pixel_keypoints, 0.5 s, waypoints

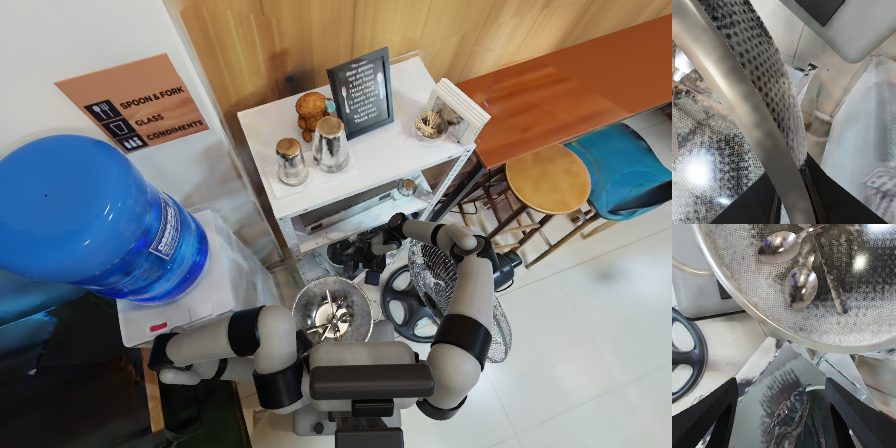R 88 164 1154, -29 67 68, -96 -23 -18, 55. L -113 390 1157, 19 0 98, -75 65 14, 12. Camera 680, 1 -36 -93

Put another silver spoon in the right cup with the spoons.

R526549472520598444498575465 L453686493462670493467665495
